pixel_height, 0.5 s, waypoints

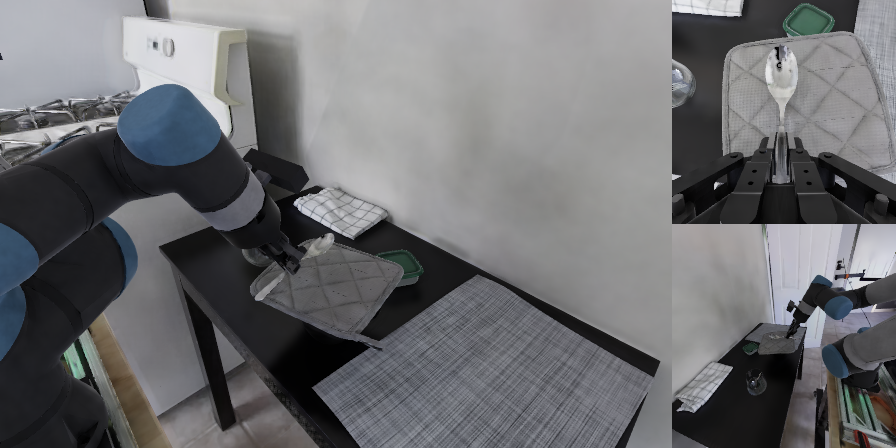R -70 350 447, 29 87 40, 79 1 -62, 8. Camera 527, 0 53 85, 100 -1 0

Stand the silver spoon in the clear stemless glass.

R290223208499513559492
